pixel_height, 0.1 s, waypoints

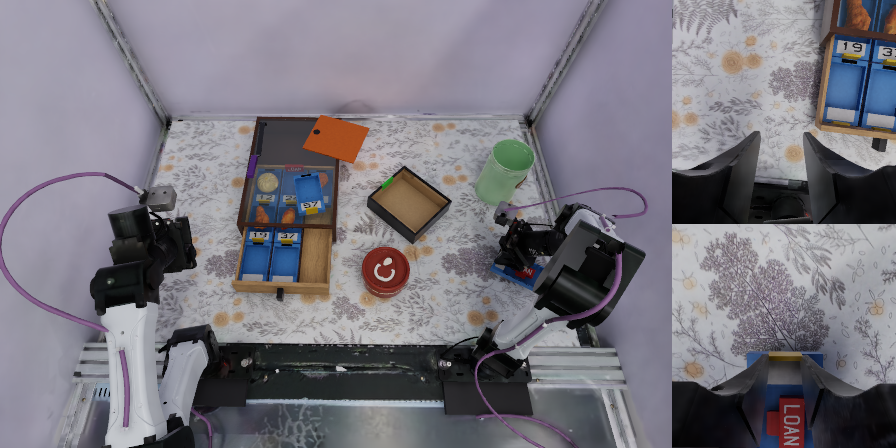R 387 914 426, -57 74 34, 54 3 84, 29. L -332 746 363, -5 71 71, 100 -1 8, 38. Camera 966, -2 87 49, 100 2 0

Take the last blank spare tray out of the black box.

R496254045506499507471 L182251221500500501499
